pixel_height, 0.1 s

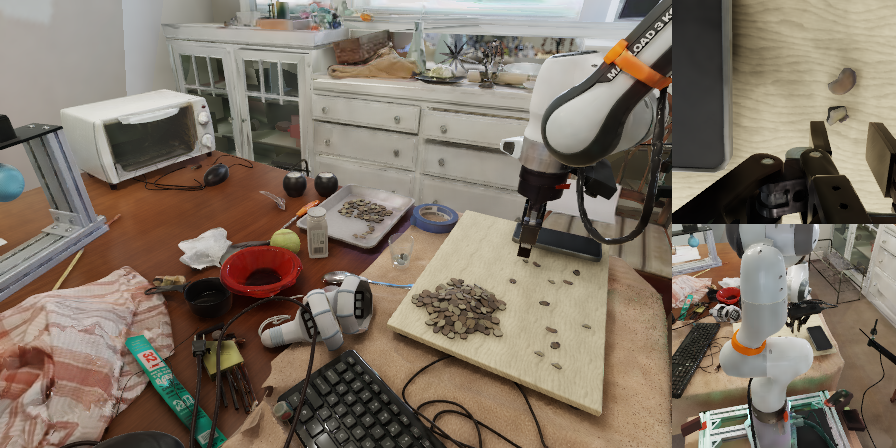R 363 428 633, 2 100 -2, -46 -1 -89, 27. Camera 501, 0 51 86, 100 0 0

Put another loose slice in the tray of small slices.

R527252062502499502499
